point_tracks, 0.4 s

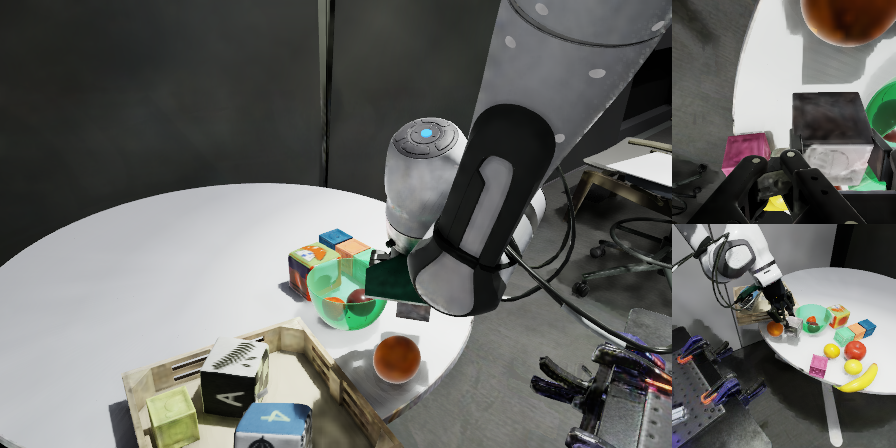R 126 110 819, 10 59 80, -97 -12 21, 50. Camera 566, 0 -90 -44
0: (417.5, 251.9, 0.723)
1: (437.2, 296.4, 0.812)
2: (393.4, 289.8, 0.826)

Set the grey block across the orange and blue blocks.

0: (399.6, 188.8, 0.791)
1: (396.9, 234.8, 0.887)
2: (380.0, 236.0, 0.883)
